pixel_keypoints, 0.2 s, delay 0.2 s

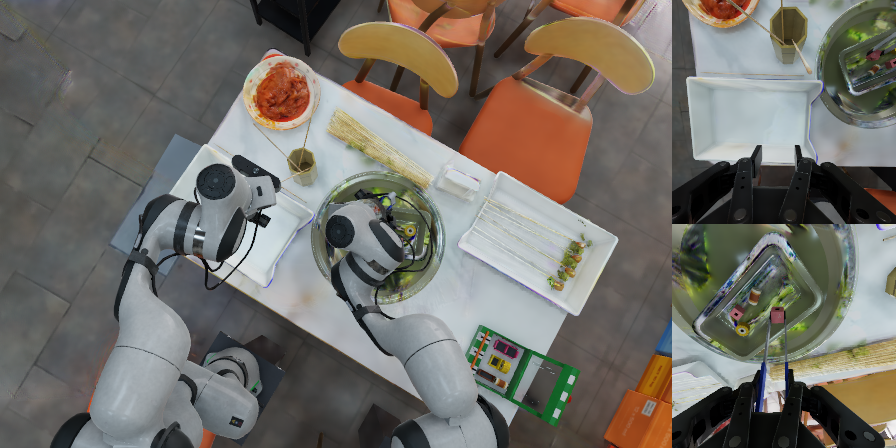R 130 -49 1336, 34 -18 92, -66 -75 10, 36. L -215 -24 1213, 0 14 99, 86 51 -7, 45. Camera 1475, 0 -14 -99

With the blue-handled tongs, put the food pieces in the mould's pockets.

R535483499553483500540464500 L405473500425496500403476500
